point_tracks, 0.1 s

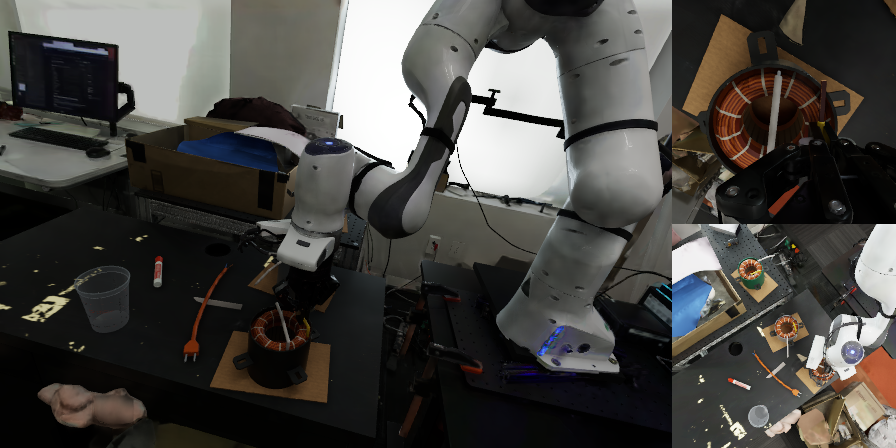R -66 182 643, -17 87 46, 88 -8 47, 6. Camera 572, 16 -88 -44
0: (310.6, 267.0, 0.587)
1: (296.1, 317.5, 0.637)
2: (308.4, 314.8, 0.649)

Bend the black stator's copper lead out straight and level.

0: (315.4, 267.7, 0.584)
1: (301.6, 315.0, 0.642)
2: (311.5, 314.5, 0.648)
